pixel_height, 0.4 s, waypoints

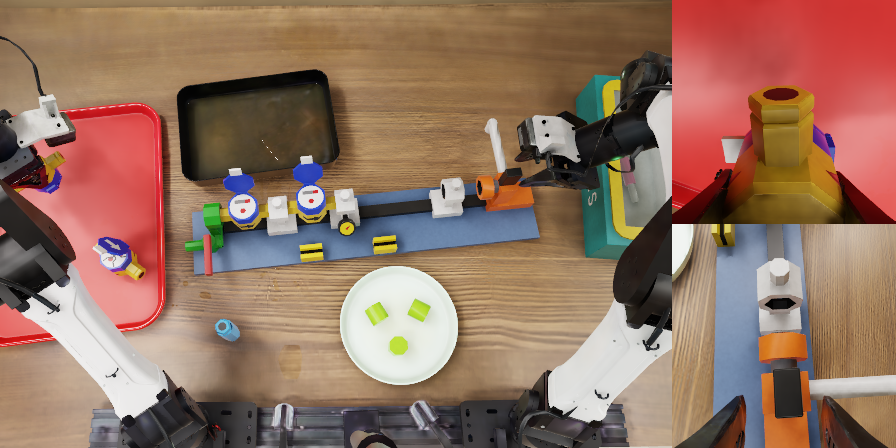R 281 769 336, -63 78 -1, -5 -3 100, 38. L -474 815 354, 5 100 0, 60 -3 -80, 44. Camera 906, 0 95 31, 100 0 0

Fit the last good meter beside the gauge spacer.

R514174171499506509500 L057178127502503498488
